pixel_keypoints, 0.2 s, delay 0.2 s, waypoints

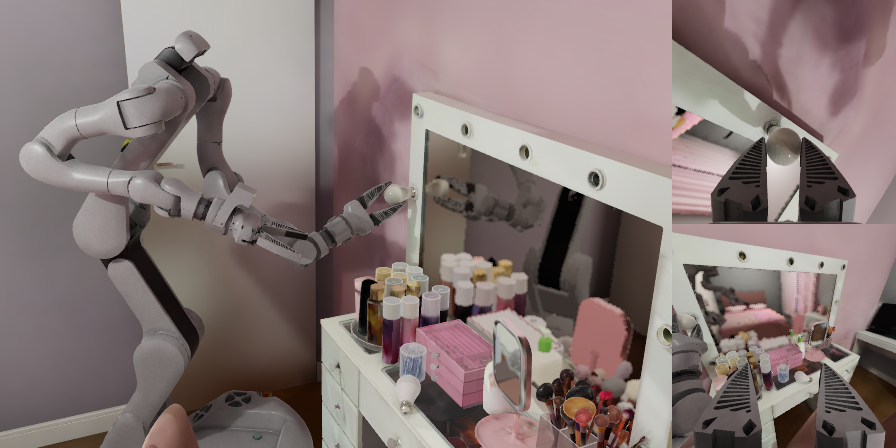R -87 55 1726, 93 36 7, -7 37 -93, 119. L 172 -86 2065, 80 -52 30, -57 -82 10, 63. Camera 1013, 0 -94 -34

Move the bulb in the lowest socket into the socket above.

R420507500468518498461550502 L527488501552441501566472501
